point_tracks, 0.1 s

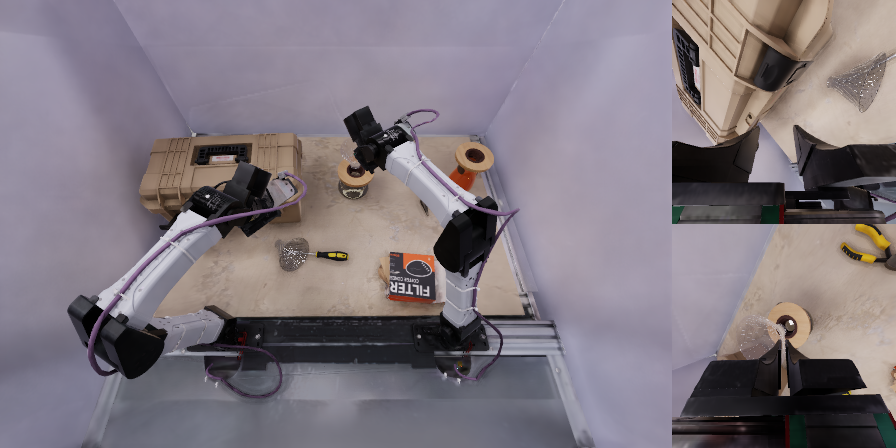R 92 -191 843, 22 -27 94, 62 78 8, 5. L -236 -28 752, -10 -13 99, 58 80 16, 52. Camera 854, 1 -48 -88
0: (362.1, 160.9, 0.730)
1: (364.9, 154.8, 0.842)
2: (370.2, 161.6, 0.844)
10: (233.4, 218.2, 0.633)
11: (253.7, 224.3, 0.758)
12: (236.3, 201.9, 0.746)

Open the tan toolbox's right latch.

0: (362.2, 160.8, 0.730)
1: (365.4, 155.4, 0.842)
2: (369.7, 160.9, 0.844)
10: (245.4, 213.4, 0.633)
11: (258.9, 217.8, 0.758)
12: (250.4, 190.9, 0.740)
